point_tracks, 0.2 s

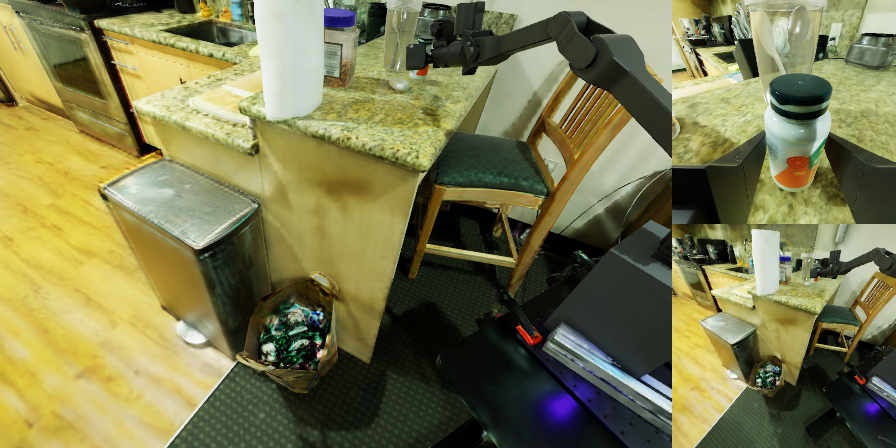R 249 -475 927, -35 -39 85, 94 -20 29, 47. Camera 329, 5 -74 -67
0: (450.3, 55.5, 0.825)
1: (413.0, 58.2, 0.918)
2: (433.1, 57.1, 0.937)

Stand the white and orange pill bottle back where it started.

0: (452.1, 49.4, 0.814)
1: (415.9, 52.3, 0.908)
2: (432.8, 51.5, 0.924)
